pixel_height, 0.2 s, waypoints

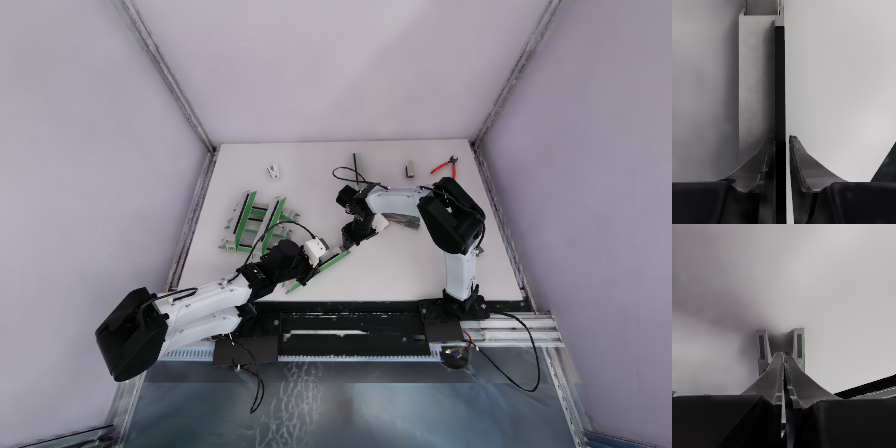R 18 823 376, -11 99 -10, 55 -2 -84, 0. L -84 797 293, 65 62 44, 56 0 -83, 7. Camera 852, -3 87 49, 100 3 0

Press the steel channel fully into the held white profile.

R351244030504499496500 L317267055500500500493
